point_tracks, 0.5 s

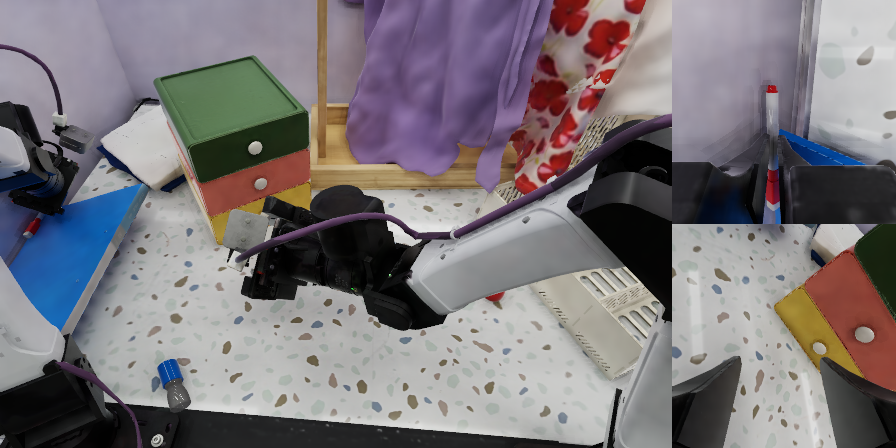R -109 32 581, -85 -15 50, 23 -97 10, 70. L -540 -36 755, -42 4 90, 85 36 38, 8. Camera 568, 2 -66 -75
0: (330.9, 263.2, 0.521)
1: (252.1, 277.4, 0.577)
2: (267.7, 216.1, 0.586)
10: (29.8, 198.6, 0.647)
11: (55.0, 207.7, 0.761)
12: (37.9, 202.0, 0.750)

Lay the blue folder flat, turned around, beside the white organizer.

0: (279.4, 271.8, 0.522)
1: (212.2, 321.1, 0.560)
2: (180.9, 267.8, 0.525)
10: (31.8, 209.2, 0.652)
11: (54.5, 218.7, 0.764)
12: (42.6, 214.9, 0.757)
